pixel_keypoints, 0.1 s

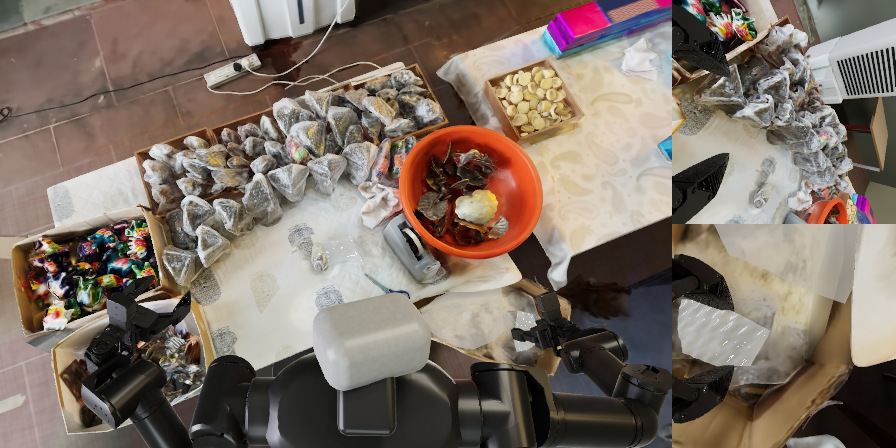R 587 317 1464, -8 4 100, 95 -29 8, 68. L -397 142 1155, 30 -55 78, 93 36 -10, 92. Camera 1381, -1 -30 -96

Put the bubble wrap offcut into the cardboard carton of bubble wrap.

R707663504676659504699647504
